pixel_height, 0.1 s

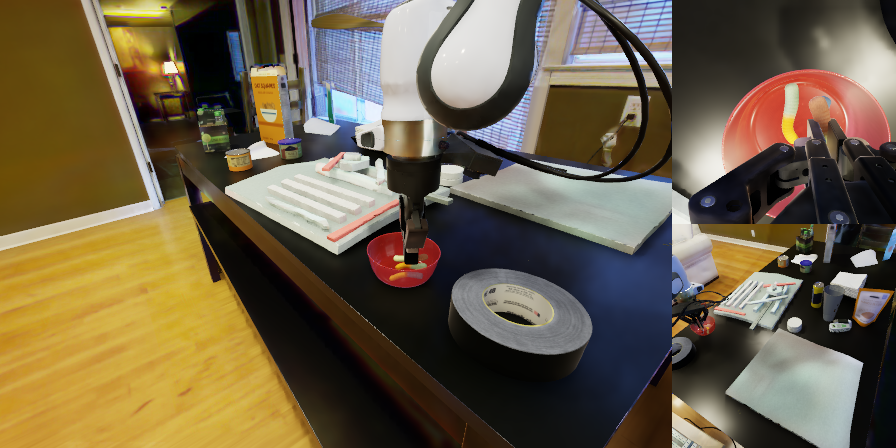R 105 293 448, 2 100 -3, -7 -3 -100, 8. Camera 337, -3 46 89, 100 6 0

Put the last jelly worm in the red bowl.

R401255037502500502516
